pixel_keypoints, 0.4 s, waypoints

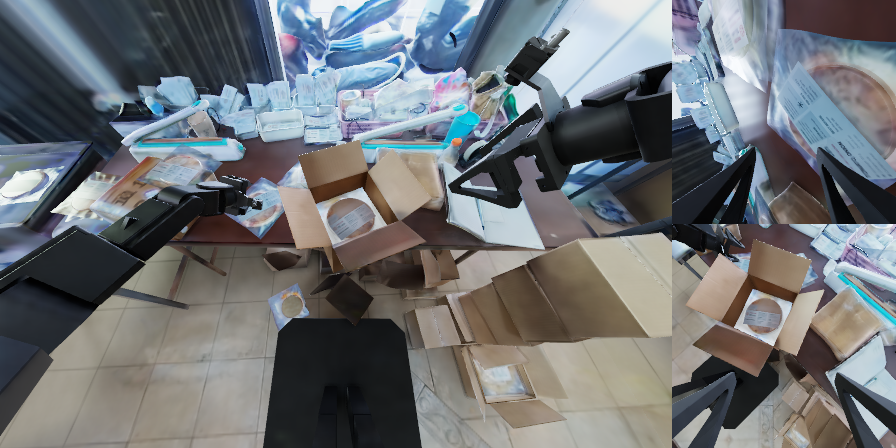R 205 -83 292, -41 6 91, 70 -62 36, 100. L -285 -99 645, 20 -23 95, -22 94 27, 61. Base. Camera 588, 0 -50 -87

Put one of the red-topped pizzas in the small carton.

R772354501617451498654386503 L395466560418479551420440549
